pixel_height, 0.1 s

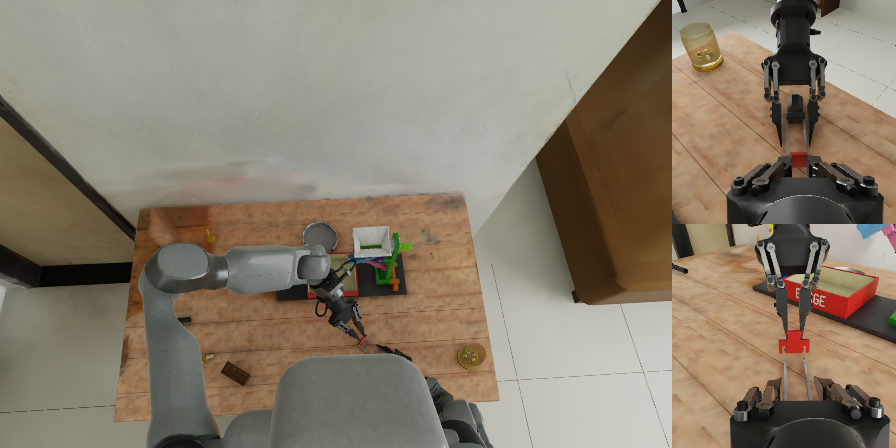R 113 1252 214, -61 52 60, 70 0 72, 39. L 75 1217 247, 50 71 -50, -70 -1 -71, 17. Camera 1272, 0 90 44, 100 0 0

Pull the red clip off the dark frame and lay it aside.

R378355026500500500501 L358336054500499500483
